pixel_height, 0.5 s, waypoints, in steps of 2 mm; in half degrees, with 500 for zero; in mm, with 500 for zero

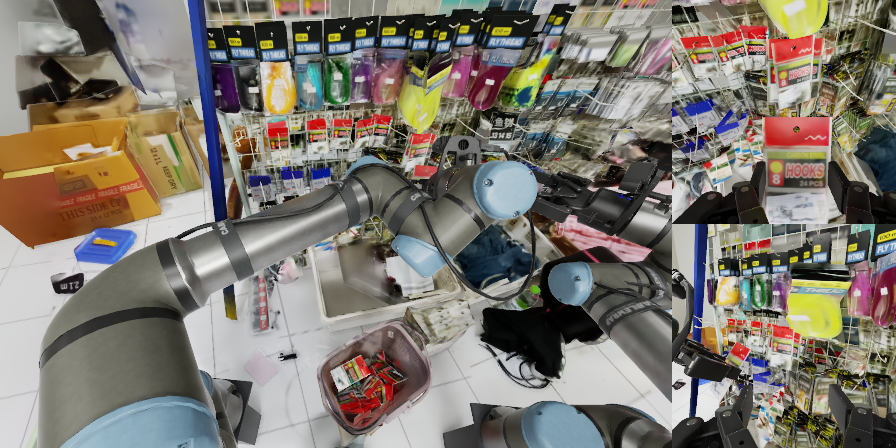R 416 377 462, -68 13 72, 73 0 68, 72. L 223 431 500, 1 64 77, 100 5 -6, 59. Camera 1274, 2 75 66, 100 -2 0

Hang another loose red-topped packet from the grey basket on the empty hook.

R524182448500500500501 L430156449509490494490
